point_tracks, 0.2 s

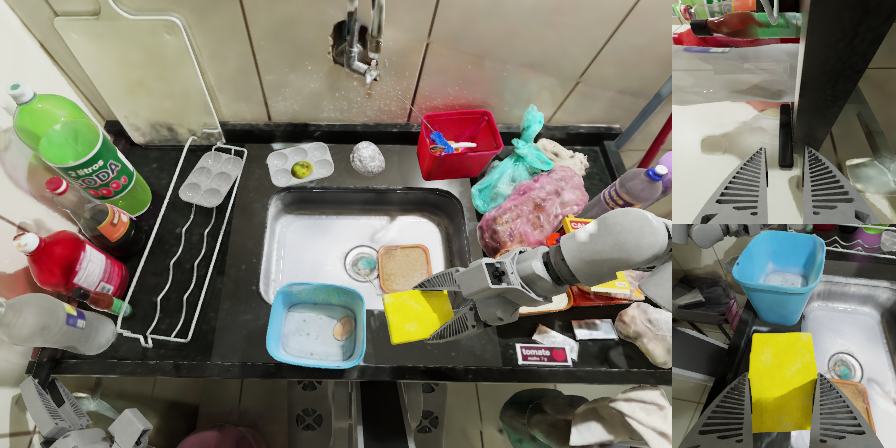R 167 164 661, -56 43 71, -14 -89 44, 85. L -527 293 642, -73 -61 30, 1 43 90, 49. Camera 735, -1 -44 -90
0: (481.4, 293.6, 0.575)
1: (433.8, 342.1, 0.638)
2: (419.8, 285.3, 0.683)
10: (76.7, 440.0, 0.606)
11: (55.8, 387.5, 0.673)
12: (27.2, 386.6, 0.611)

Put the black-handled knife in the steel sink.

0: (484.2, 290.9, 0.566)
1: (435.3, 338.7, 0.630)
2: (421.8, 284.5, 0.673)
10: (76.5, 439.8, 0.606)
11: (56.1, 387.4, 0.674)
12: (26.8, 386.4, 0.611)
